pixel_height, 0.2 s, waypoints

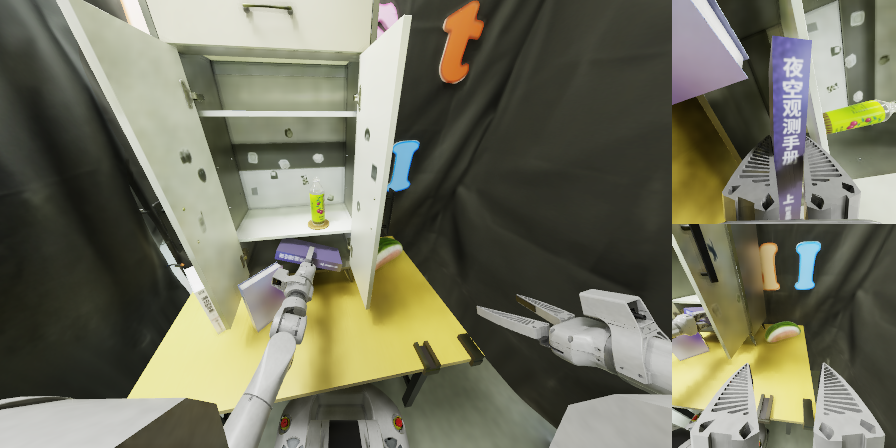R 423 423 310, -22 49 84, 97 -1 26, 119. L -110 512 618, 5 11 99, 27 -96 10, 53. Base. Camera 765, 0 51 86, 100 0 0

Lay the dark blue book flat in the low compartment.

R502305343500500500500 L311253245504497498460
